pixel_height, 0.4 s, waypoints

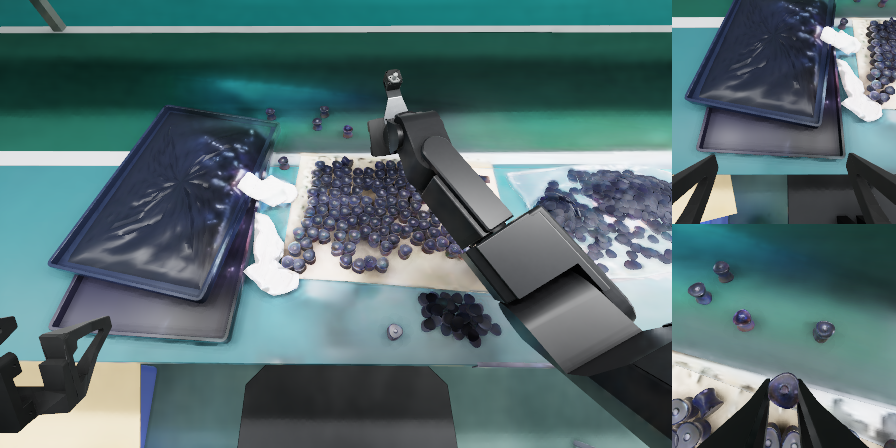R 95 454 470, -16 70 69, 97 0 23, 20. L -298 322 59, 0 70 71, 100 0 0, 99. Base. Camera 522, -1 87 49, 100 1 0

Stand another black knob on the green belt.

R371119063501490500494 L051328201501500500501 B500500500
